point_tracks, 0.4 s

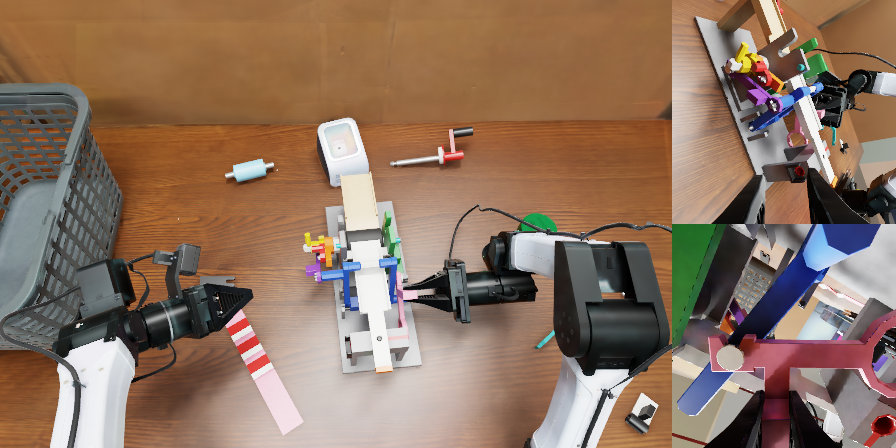R 129 119 800, -99 10 9, 10 100 -1, 14. L -144 110 706, 80 -21 57, 54 -17 -82, 24. Camera 866, -1 -48 -88
0: (482.4, 287.5, 0.789)
1: (410.1, 283.7, 0.801)
2: (412.1, 303.3, 0.800)
10: (160.8, 322.8, 0.638)
11: (246.3, 296.0, 0.688)
12: (235.7, 297.2, 0.724)

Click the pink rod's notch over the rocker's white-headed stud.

0: (482.4, 290.6, 0.789)
1: (410.5, 290.1, 0.800)
2: (411.5, 301.5, 0.802)
10: (160.8, 322.8, 0.638)
11: (246.4, 295.9, 0.688)
12: (235.6, 297.2, 0.724)
